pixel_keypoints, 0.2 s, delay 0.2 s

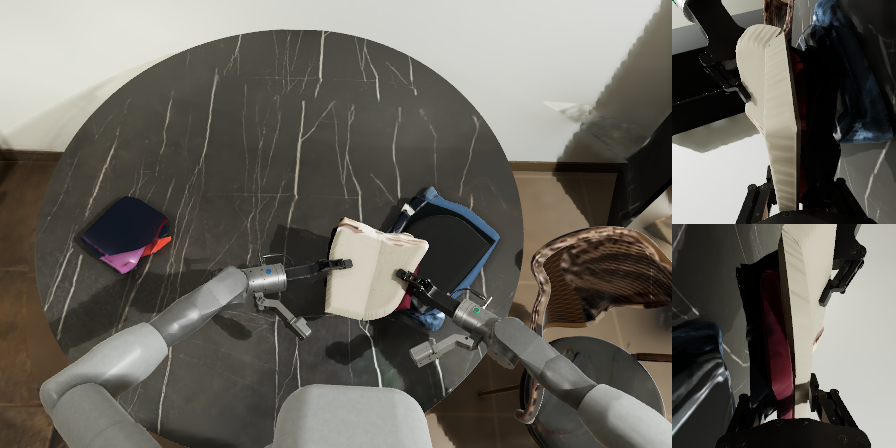R 145 118 1159, -74 -44 50, -25 -52 -82, 35. L 17 93 1169, 92 -13 38, -31 37 88, 33. Camera 1240, 2 -47 -88

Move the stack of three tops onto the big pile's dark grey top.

R625618503580583501576567506 L469570505516563502524553507
